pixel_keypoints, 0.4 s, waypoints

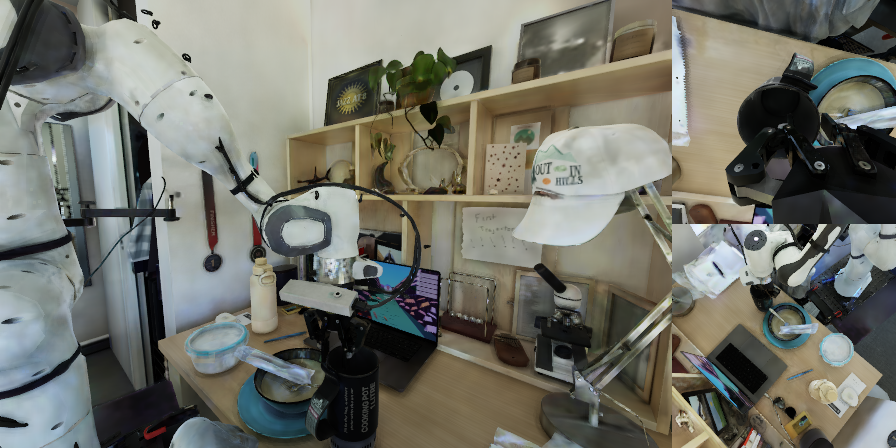R -1 272 542, 0 99 11, -88 -6 46, 43. Camera 500, -1 -99 -12

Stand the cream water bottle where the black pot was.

R478572495497665492462652499
